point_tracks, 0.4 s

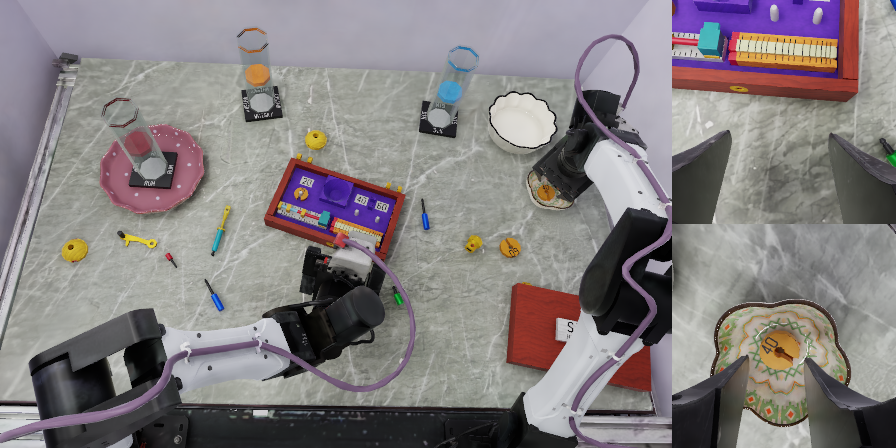R 422 -79 935, 33 5 94, 64 72 -27, 41. L 15 80 835, 21 -60 78, 96 26 -6, 74. Camera 851, 5 -40 -92
0: (560.6, 174.0, 0.822)
1: (542.2, 172.5, 0.943)
2: (566.0, 194.3, 0.927)
10: (329.4, 322.9, 0.742)
11: (370.9, 277.6, 0.832)
12: (318.2, 263.2, 0.837)

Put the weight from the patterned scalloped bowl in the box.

0: (556.7, 181.2, 0.842)
1: (538.7, 179.2, 0.963)
2: (561.7, 200.5, 0.947)
10: (329.5, 322.9, 0.742)
11: (370.9, 277.5, 0.832)
12: (318.0, 263.2, 0.837)
